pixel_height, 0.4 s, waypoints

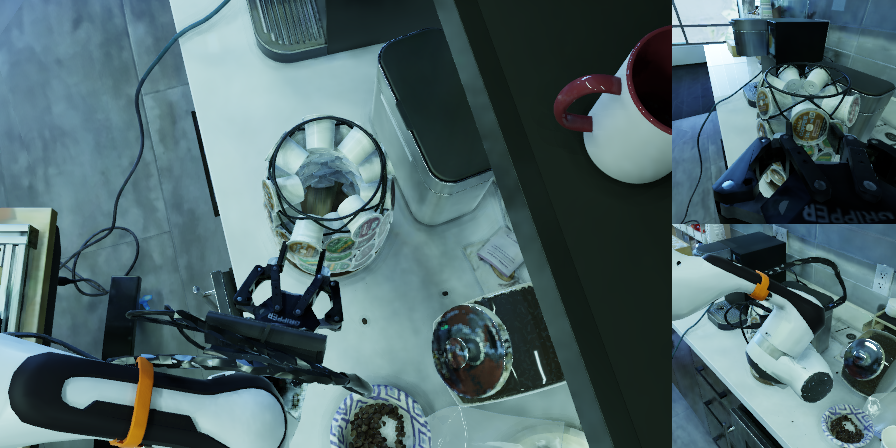R -43 904 214, 19 29 94, 98 0 -20, 47. Camera 1157, 0 96 27, 100 0 0

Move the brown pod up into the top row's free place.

R310243244500503500490
